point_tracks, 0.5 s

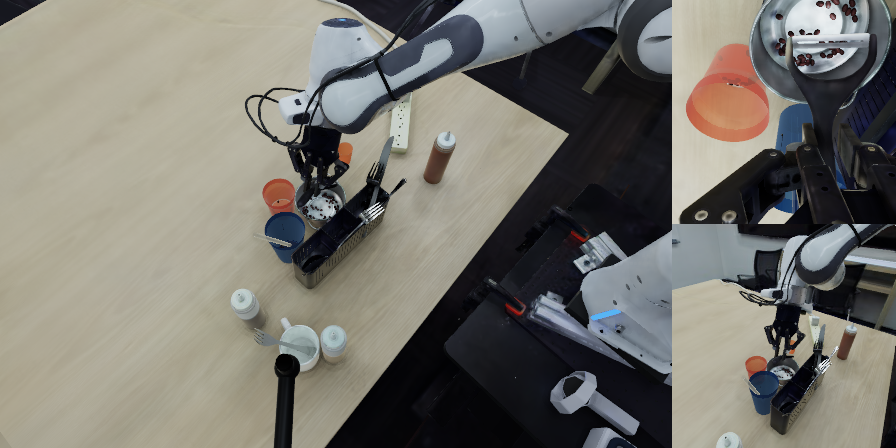R -50 -76 925, -18 74 65, 88 41 -23, 22. Camera 921, 0 -45 -89
0: (321.4, 140.2, 0.847)
1: (304.1, 184.8, 0.930)
2: (321.1, 192.5, 0.920)

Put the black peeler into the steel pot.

0: (321.3, 145.7, 0.871)
1: (308.3, 190.2, 0.952)
2: (316.2, 193.8, 0.947)
